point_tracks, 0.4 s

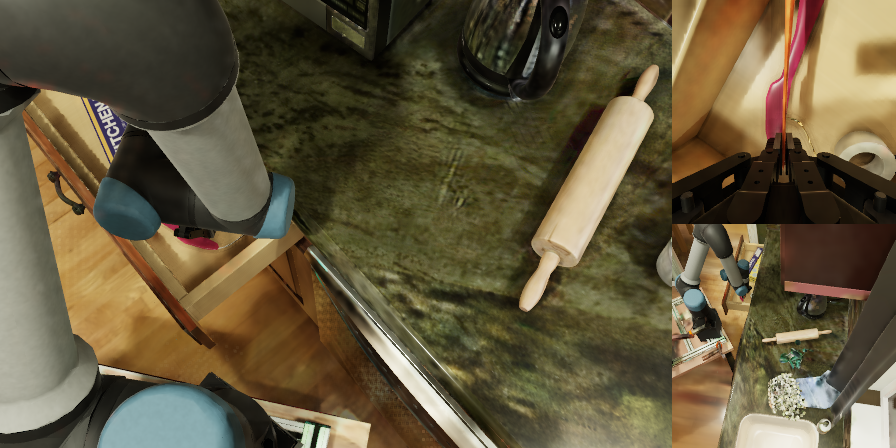R -206 5 987, 5 54 84, 23 -82 51, 3. Camera 798, 0 -35 -94
0: (188.1, 182.6, 0.886)
1: (204.3, 233.3, 0.981)
2: (209.2, 221.4, 0.993)

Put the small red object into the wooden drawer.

0: (190.6, 186.2, 0.892)
1: (205.8, 235.5, 0.988)
2: (210.6, 223.5, 1.000)
